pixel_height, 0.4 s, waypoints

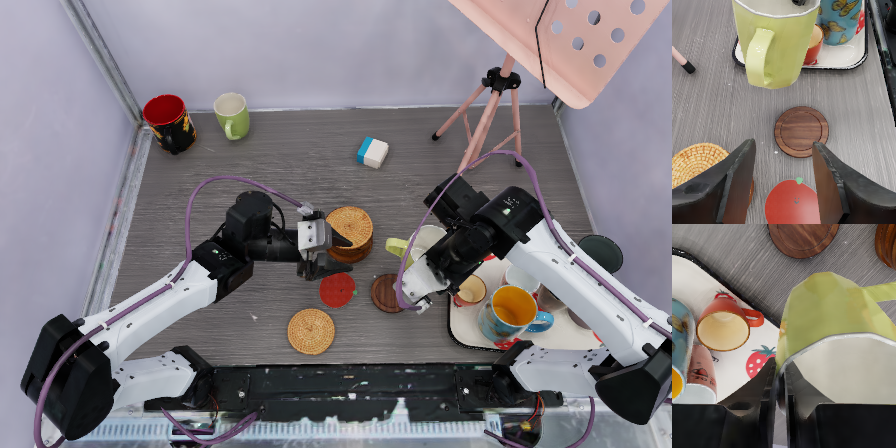R 176 759 351, -26 96 5, -64 -21 73, 7. L 1 745 368, 97 22 5, 2 15 -99, 42. Camera 951, -2 86 50, 100 2 0

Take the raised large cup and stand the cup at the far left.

R427269169495476496493 L347255206500500500501
